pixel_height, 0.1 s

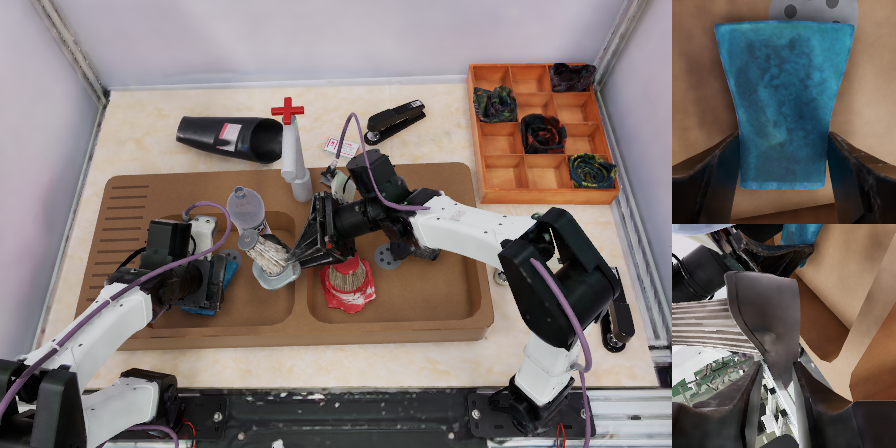R -103 813 399, -89 46 -4, 46 89 5, 23. L -293 935 389, 10 87 49, 98 0 -19, 61. Camera 964, -4 87 49, 100 5 0

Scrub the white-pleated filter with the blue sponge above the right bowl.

R298257151500500500477 L204293029500500500522
